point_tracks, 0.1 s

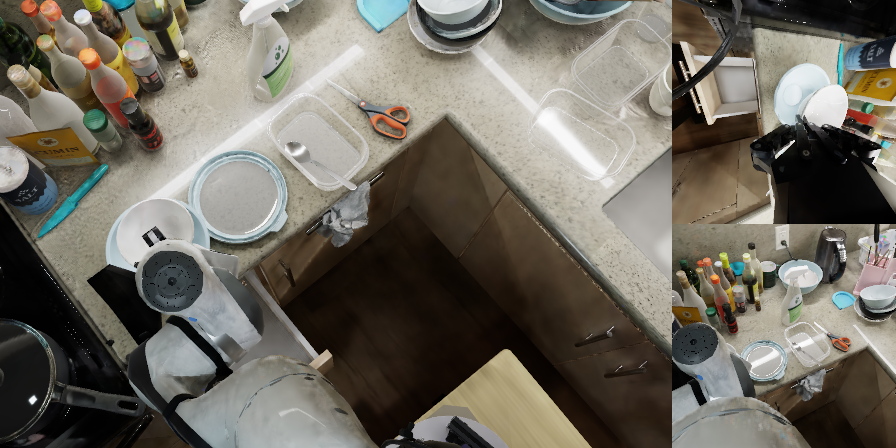R -263 61 1113, -22 -1 97, -58 -80 -14, 4. Camera 1258, 0 -28 -96
0: (174.1, 266.2, 0.996)
1: (179.4, 267.0, 1.115)
2: (170.2, 255.1, 1.111)

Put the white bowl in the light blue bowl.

0: (163.2, 264.9, 0.997)
1: (168.2, 263.5, 1.116)
2: (160.6, 253.5, 1.113)
